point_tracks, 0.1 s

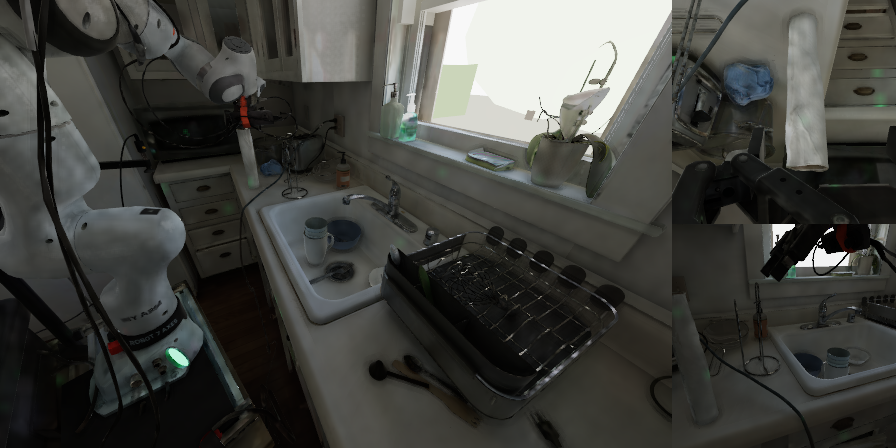R -349 -368 938, -26 31 92, -91 24 -34, 88. Camera 501, 0 -84 -54
0: (245.1, 108.1, 0.829)
1: (261.6, 129.4, 0.957)
2: (233.5, 132.5, 0.920)

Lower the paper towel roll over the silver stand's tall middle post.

0: (245.7, 107.1, 0.855)
1: (260.9, 128.8, 0.983)
2: (233.5, 131.3, 0.943)
